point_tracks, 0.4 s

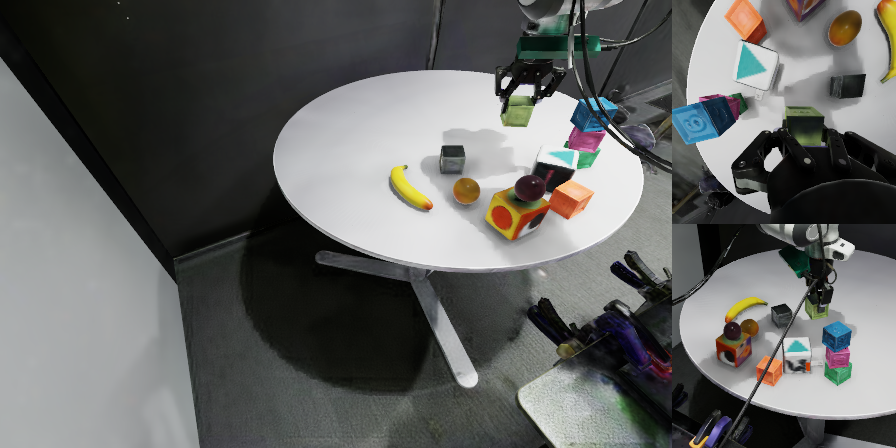R 433 -274 775, 7 70 71, -97 -11 21, 54. Camera 533, -8 -70 -71
0: (535.2, 55.5, 0.690)
1: (534.1, 109.8, 0.767)
2: (500.2, 108.8, 0.782)

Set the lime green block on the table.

0: (512.1, 97.4, 0.771)
1: (505.5, 142.1, 0.852)
2: (491.4, 141.7, 0.859)
